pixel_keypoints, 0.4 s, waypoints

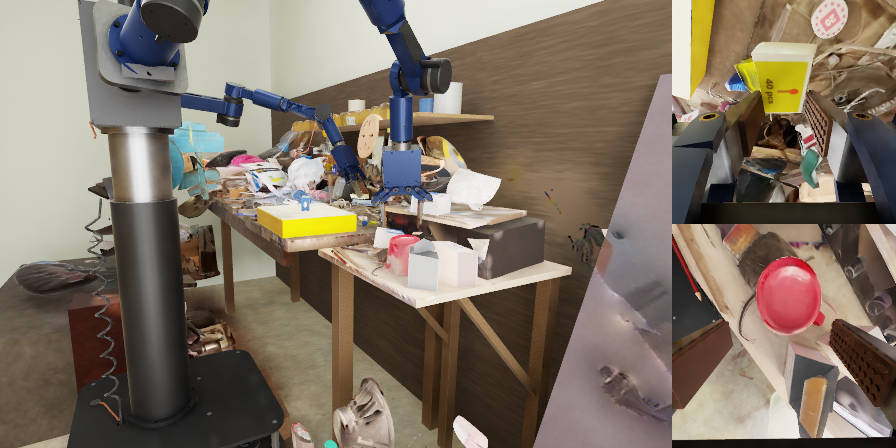R 154 -3 942, 8 89 45, 99 -4 -10, 74. L 94 -110 1410, 43 89 -13, 55 -15 82, 34. Camera 261, 0 -98 -18

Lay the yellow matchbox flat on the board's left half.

R565426500544499500587497500 L472408510488452520484454524
